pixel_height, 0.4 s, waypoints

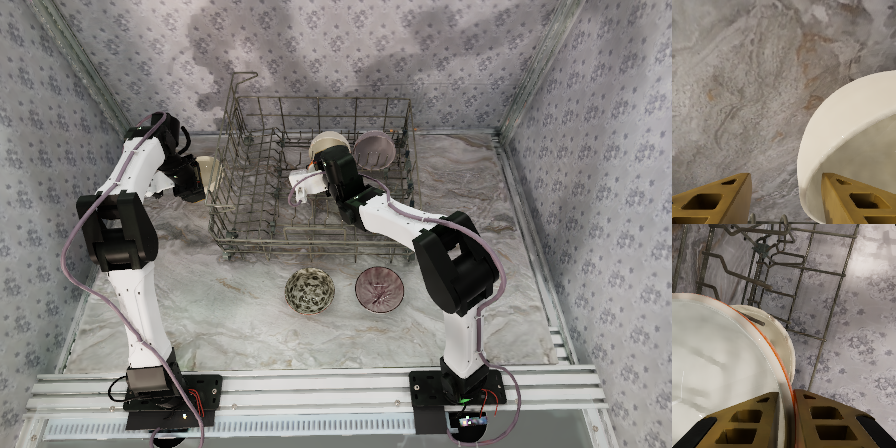R -35 727 621, -31 38 87, -26 -92 31, 7. L -368 830 606, 14 97 19, -30 -14 95, 34. Camera 902, -1 86 51, 100 1 0

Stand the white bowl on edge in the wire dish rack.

R324162154493498503493 L204188061504500499501
